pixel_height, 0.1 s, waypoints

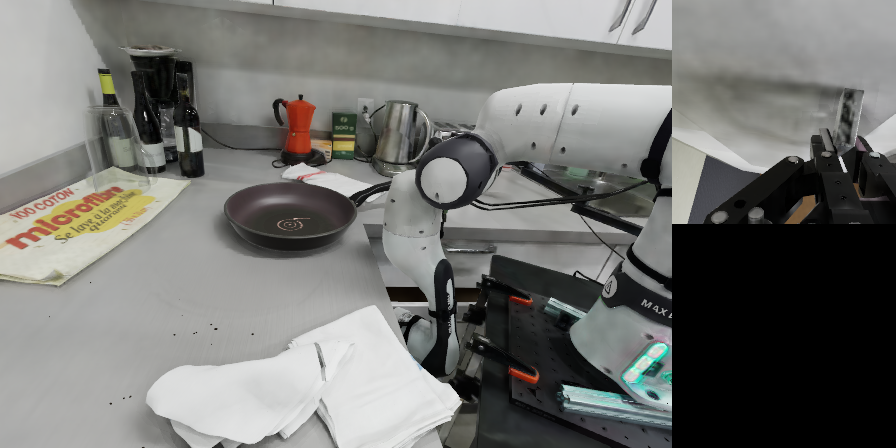R 394 655 716, 72 10 69, 0 -99 14, 13. Camera 805, 4 45 89, 100 -9 0

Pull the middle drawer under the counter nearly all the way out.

R450320151499500501513
